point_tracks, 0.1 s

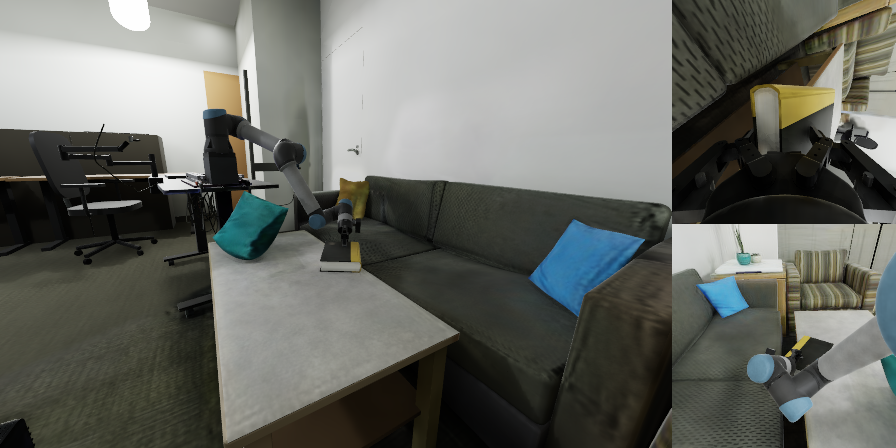R 40 121 1164, -4 79 -61, -4 -61 -79, 77. Camera 422, 0 -97 -24
0: (345.0, 229.2, 1.237)
1: (344.6, 254.8, 1.203)
2: (344.4, 243.9, 1.126)

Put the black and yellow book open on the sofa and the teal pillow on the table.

0: (345.1, 229.0, 1.237)
1: (344.5, 252.6, 1.187)
2: (344.4, 246.2, 1.141)
